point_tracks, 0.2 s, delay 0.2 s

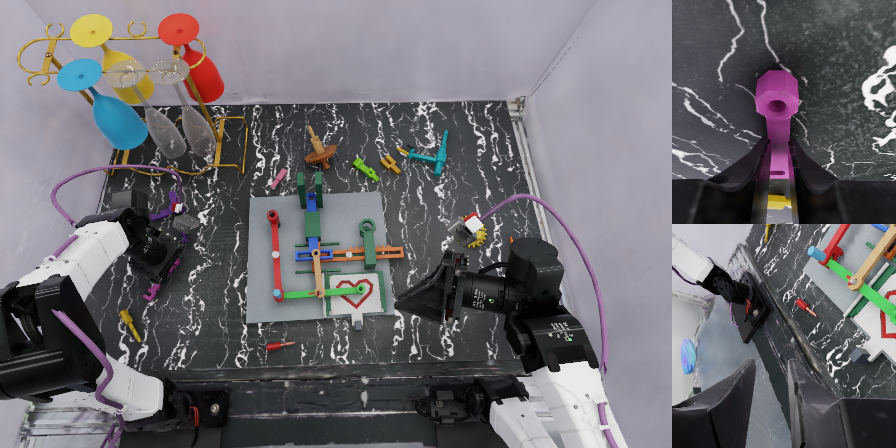R 114 124 603, -94 -13 33, 35 -21 91, 24. L -402 122 832, -1 36 93, 87 46 -16, 14. Camera 839, 1 -37 -93
0: (481.1, 313.3, 0.564)
1: (402.0, 303.7, 0.583)
2: (406.6, 293.1, 0.624)
10: (135.1, 263.6, 0.720)
11: (167.2, 280.3, 0.830)
12: (155.6, 273.3, 0.835)

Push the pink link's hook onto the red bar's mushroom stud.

0: (481.1, 313.4, 0.564)
1: (402.0, 303.8, 0.583)
2: (406.5, 293.3, 0.623)
10: (133.6, 263.0, 0.714)
11: (163.7, 278.9, 0.824)
12: (156.7, 274.7, 0.827)
